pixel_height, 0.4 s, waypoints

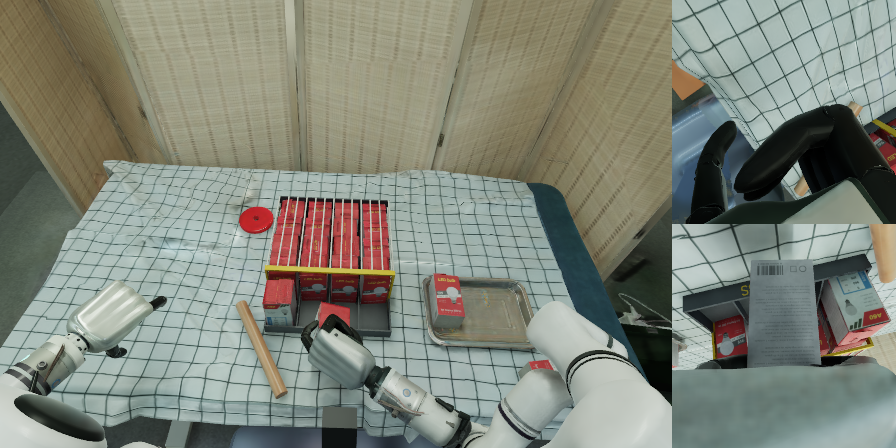R 9 680 340, -6 64 76, -97 -22 11, 56, tips -13 89 126, -26 137 140, -30 84 91, -39 83 66, -55 82 58. L -341 659 329, 7 98 21, 50 -22 84, 87, tips 2 72 139, 14 150 148, 20 81 84, 34 84 73, 49 86 63. Camera 827, 1 75 66, 100 -2 0

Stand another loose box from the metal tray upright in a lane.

R317314145512494494490t500500500i500500500r500500500 L140326168500500500502i500500500
